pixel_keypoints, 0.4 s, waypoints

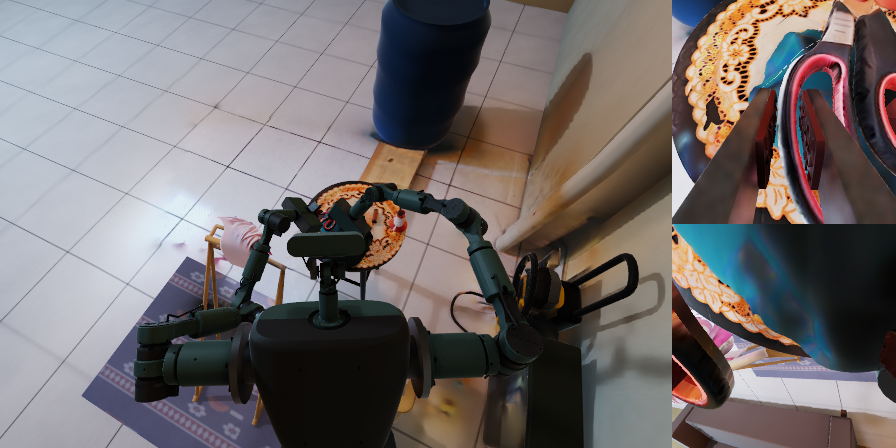R 6 38 1300, -39 47 80, 67 73 -10, 86. L -58 -38 1318, 60 -6 80, 59 70 -40, 10. Camera 1241, -2 -49 -87

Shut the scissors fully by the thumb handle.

R518489489494497489514527491 L464487500486488501484483498
